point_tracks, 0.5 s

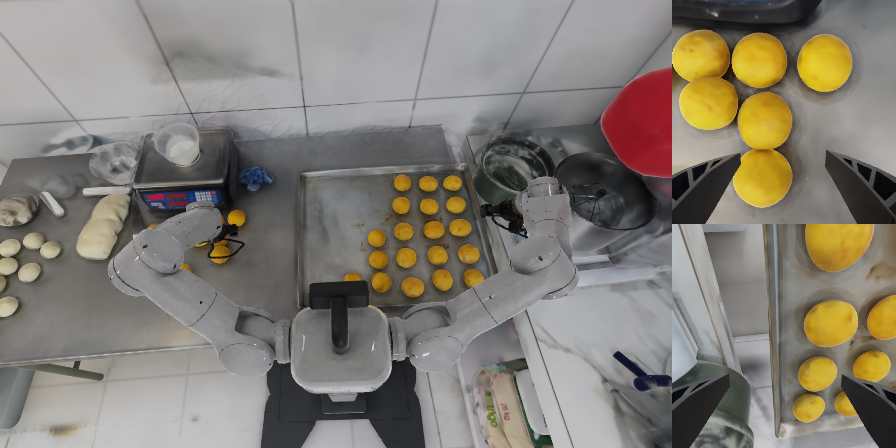R 547 -38 1226, -13 16 98, -99 -2 -13, 89. L -409 49 1262, -11 22 97, 97 -20 15, 82. Camera 1200, -2 -49 -87
0: (515.3, 205.8, 1.109)
1: (508.3, 213.6, 1.233)
2: (478.9, 212.8, 1.219)
10: (213.7, 230.8, 1.146)
11: (235.8, 234.7, 1.270)
12: (206.9, 240.6, 1.255)

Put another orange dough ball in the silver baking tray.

0: (515.3, 205.9, 1.109)
1: (508.3, 213.7, 1.233)
2: (478.9, 212.8, 1.219)
10: (207.0, 242.3, 1.145)
11: (230.4, 244.1, 1.268)
12: (202.1, 253.7, 1.253)
